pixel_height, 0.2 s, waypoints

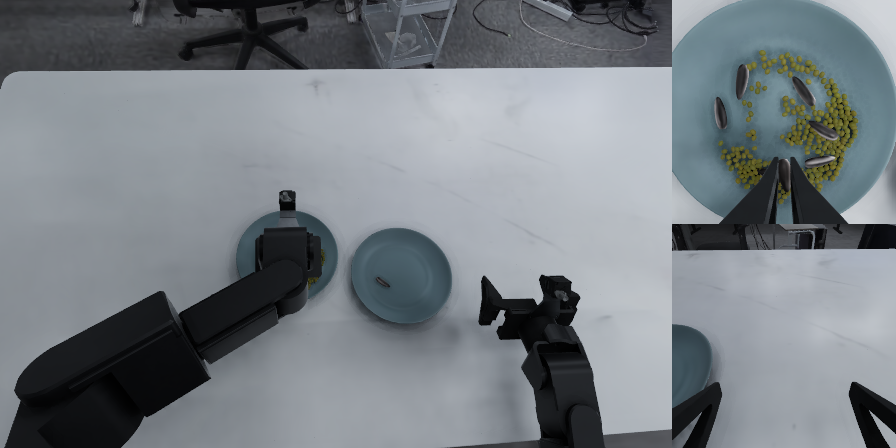R 341 683 249, -4 38 92, 100 0 4, 99. L -39 717 286, -1 97 24, 100 0 6, 9. Camera 755, 5 89 46, 100 -6 0

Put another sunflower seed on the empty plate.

R515283072 L290262042501500500498
